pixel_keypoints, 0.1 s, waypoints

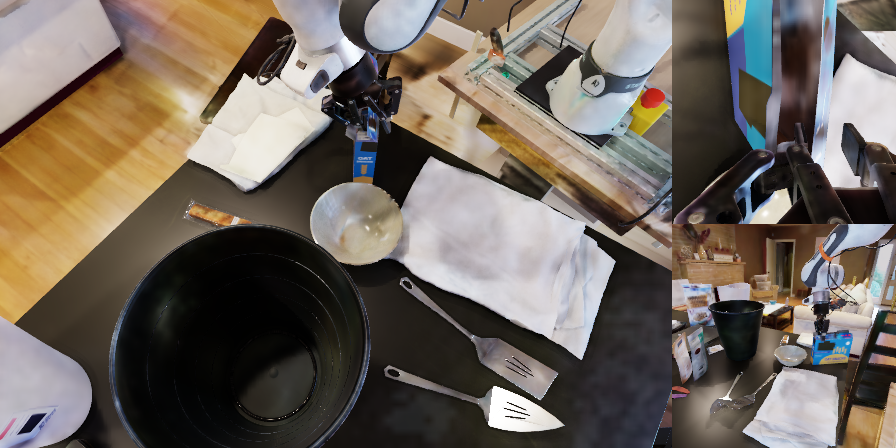R 71 -170 750, 39 43 81, 92 -14 -37, 32. Camera 737, 0 -46 -89

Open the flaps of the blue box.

R517285507533360501548354513
